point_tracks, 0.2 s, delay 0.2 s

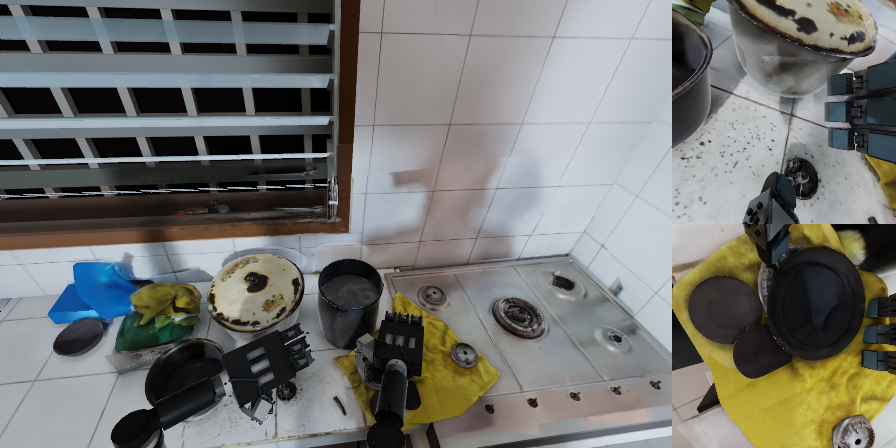R 119 361 822, -5 90 44, -81 22 -54, 114, tips -112 -42 144, -161 -173 129, -136 -196 129, -109 -214 122. L -144 366 760, -31 50 81, 37 -72 59, 67, tips -110 59 136, -127 135 137, -100 152 137, -75 171 129. Base. Camera 823, 1 -79 -61
0: (388.0, 329.3, 0.769)
1: (400.7, 353.0, 0.858)
2: (362.3, 376.8, 0.786)
3: (-0.112, -0.042, 0.144)
4: (-0.161, -0.173, 0.129)
5: (-0.136, -0.196, 0.129)
6: (-0.109, -0.214, 0.122)
10: (284.8, 371.5, 0.663)
11: (284.1, 360.3, 0.786)
12: (266.4, 396.8, 0.735)
13: (-0.110, 0.059, 0.136)
14: (-0.127, 0.135, 0.137)
15: (-0.100, 0.152, 0.137)
16: (-0.075, 0.171, 0.129)
base: (0.000, 0.000, 0.000)

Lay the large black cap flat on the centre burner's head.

0: (386.7, 333.0, 0.763)
1: (399.5, 354.8, 0.855)
2: (362.4, 381.5, 0.780)
4: (-0.162, -0.173, 0.129)
5: (-0.136, -0.195, 0.129)
10: (284.8, 371.5, 0.663)
11: (284.0, 360.5, 0.785)
12: (266.6, 396.6, 0.735)
14: (-0.126, 0.135, 0.137)
16: (-0.075, 0.170, 0.129)
